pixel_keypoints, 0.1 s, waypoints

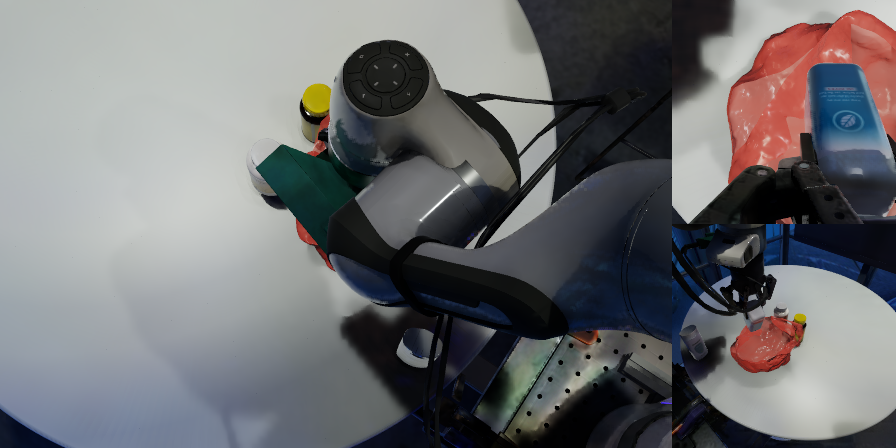R 34 -35 1072, -1 23 97, -62 -77 17, 40. Camera 1184, 0 -25 -97

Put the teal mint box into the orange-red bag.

R543370508544433509534413503
